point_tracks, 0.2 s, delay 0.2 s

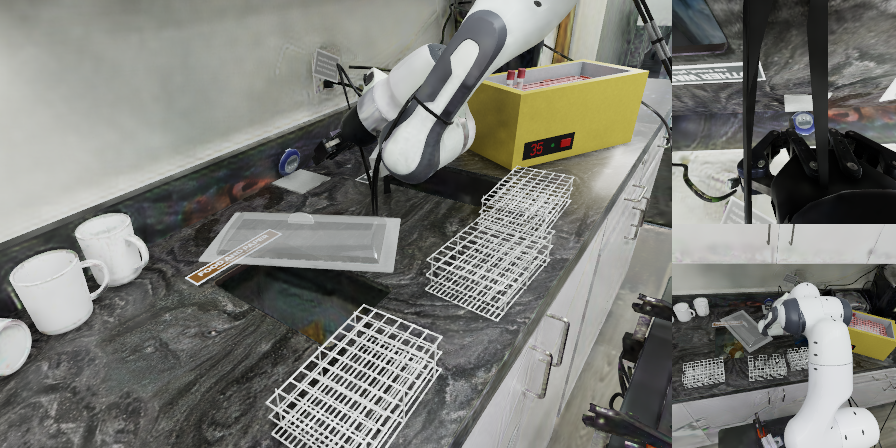R -23 -139 955, -55 32 77, -67 37 -64, 40. Camera 414, -7 -87 -49
0: (358.8, 129.0, 0.862)
1: (334.6, 152.8, 0.974)
2: (314.6, 161.0, 0.936)

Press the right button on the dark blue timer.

0: (355.9, 130.0, 0.864)
1: (330.7, 152.2, 0.975)
2: (311.4, 161.4, 0.936)
